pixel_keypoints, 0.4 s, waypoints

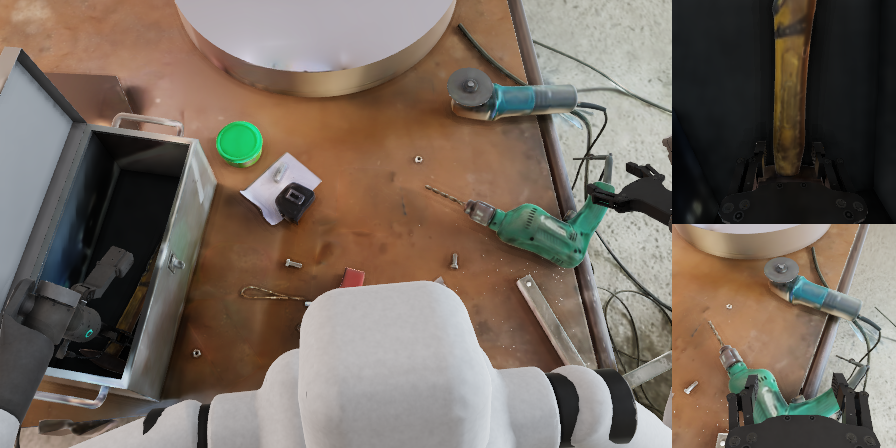R 454 -74 991, -37 -44 82, 88 -45 15, 72. L -408 208 1125, 3 31 95, 94 32 -13, 46. Camera 1151, -1 -37 -93

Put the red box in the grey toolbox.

L243575410300595420268563426
